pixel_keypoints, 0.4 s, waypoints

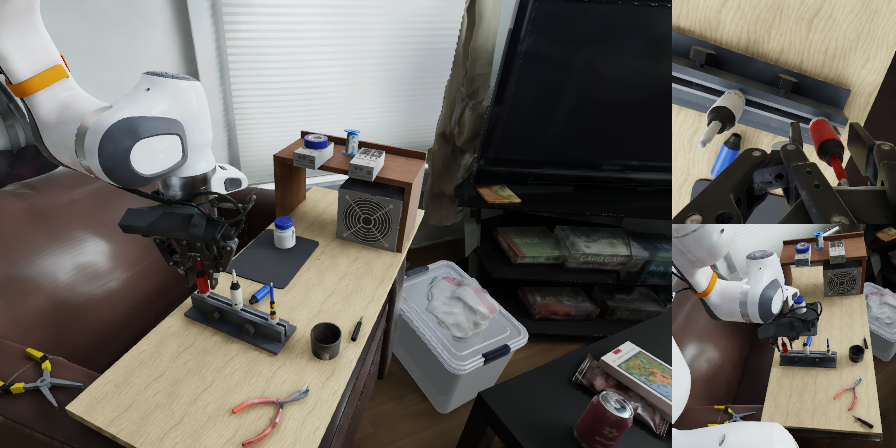R -239 101 676, -6 87 49, -99 -10 7, 40. Camera 744, 4 -85 -52

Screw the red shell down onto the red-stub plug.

R357494493385583499349578498
